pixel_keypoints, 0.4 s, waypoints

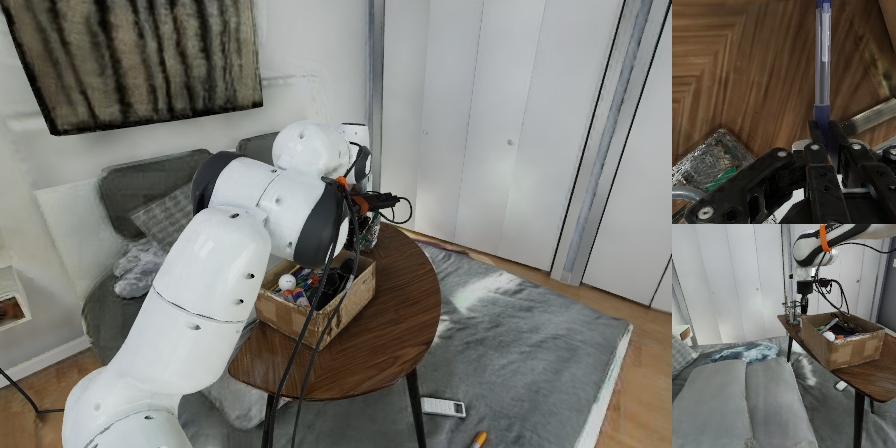R 37 61 1035, -1 90 43, -89 19 -42, 11. Camera 590, -5 -89 -45

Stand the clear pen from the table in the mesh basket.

R521409420513454465507455470
